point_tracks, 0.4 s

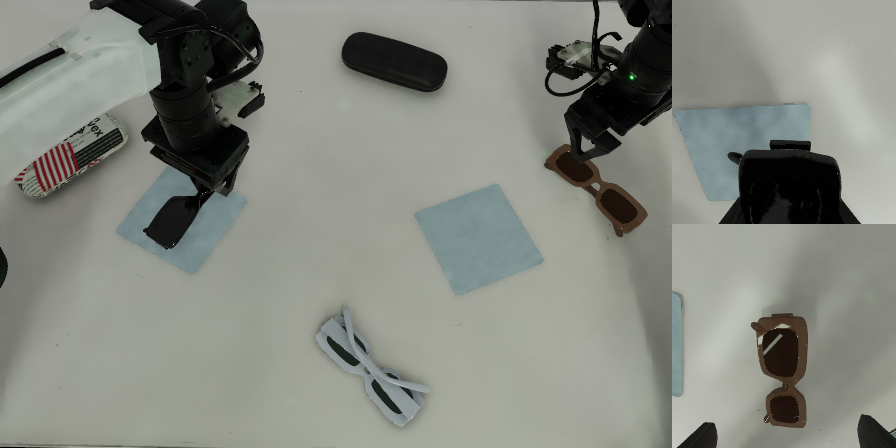R 331 -109 739, -1 46 89, 80 -53 28, 79. L -155 -58 728, -1 46 89, 85 47 -24, 45. Camera 712, 0 -45 -89
0: (648.5, 69.4, 0.633)
1: (575.4, 156.3, 0.725)
2: (629.6, 117.2, 0.753)
10: (188.2, 115.4, 0.622)
11: (230.3, 188.9, 0.721)
12: (187.9, 164.6, 0.736)

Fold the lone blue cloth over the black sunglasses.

0: (648.4, 69.4, 0.633)
1: (575.3, 156.4, 0.725)
2: (629.6, 117.2, 0.753)
10: (184.4, 113.9, 0.623)
11: (225.8, 186.1, 0.722)
12: (185.8, 164.8, 0.736)
